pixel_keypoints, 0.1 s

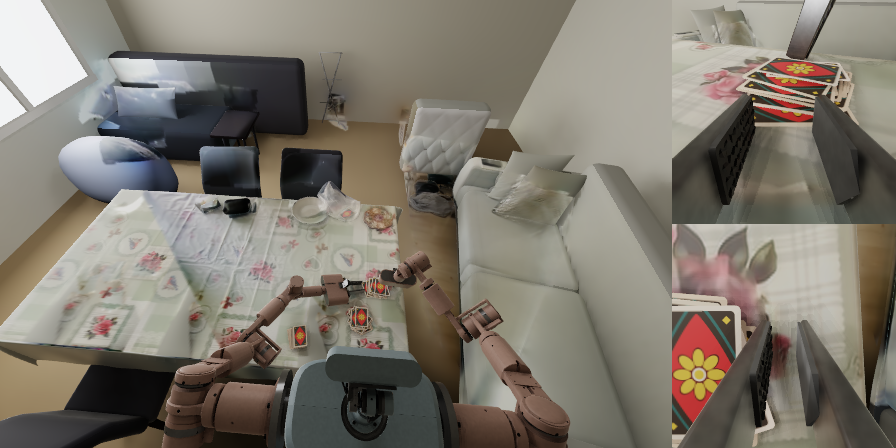R 270 291 1321, 4 36 93, 99 14 -10, 15. L 118 301 1312, 94 0 35, 24 73 -64, 36. Camera 1199, 1 -66 -75

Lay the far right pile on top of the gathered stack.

R560583500551589501561591499 L501597501526601502523586501
